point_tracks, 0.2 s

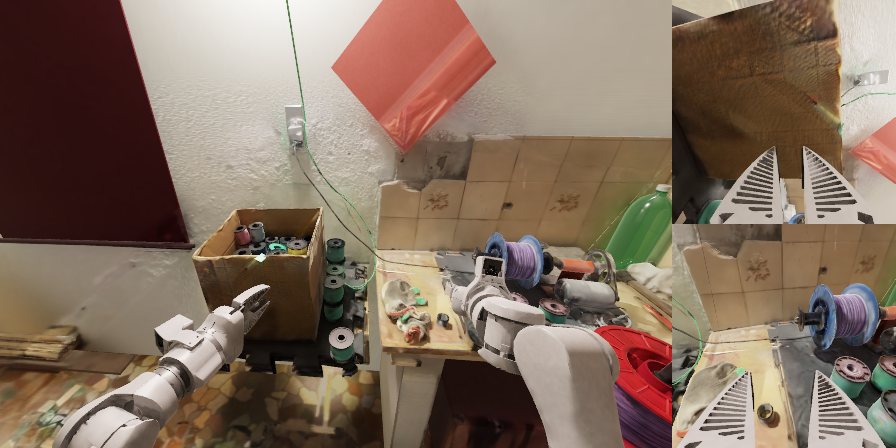R 335 168 689, 29 6 96, 94 15 -29, 79. L -168 168 627, 31 -26 91, 14 -94 -32, 31. Base. Camera 614, 0 -89 -45
0: (477.6, 299.6, 0.575)
1: (446.8, 285.9, 0.704)
2: (489.3, 294.4, 0.675)
10: (228.2, 328.4, 0.518)
11: (263.8, 286.9, 0.619)
12: (262.7, 305.8, 0.635)
base: (0.000, 0.000, 0.000)

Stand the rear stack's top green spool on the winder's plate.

0: (469.7, 294.9, 0.587)
1: (435.9, 282.8, 0.714)
2: (476.9, 288.4, 0.695)
10: (228.2, 328.3, 0.518)
11: (263.8, 286.8, 0.619)
12: (262.7, 305.9, 0.635)
base: (0.000, 0.000, 0.001)
